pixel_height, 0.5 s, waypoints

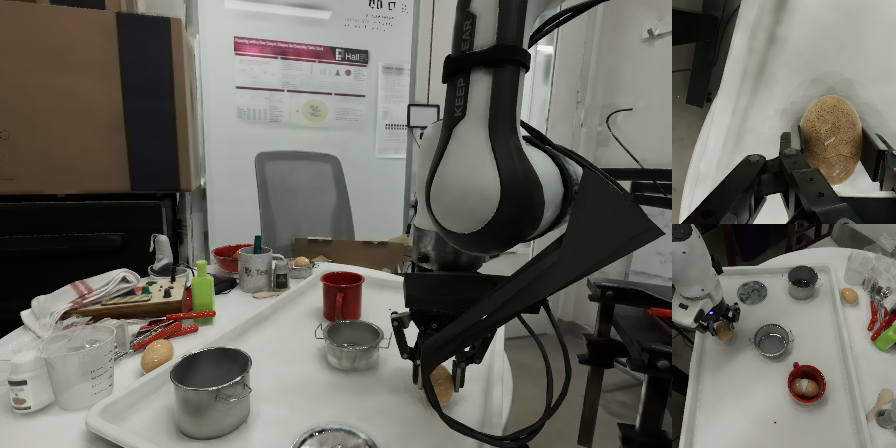R 142 299 457, -1 100 0, -99 -1 10, 44. Camera 331, 0 18 98, 100 -1 0

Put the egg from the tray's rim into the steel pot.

R401358070500491500460
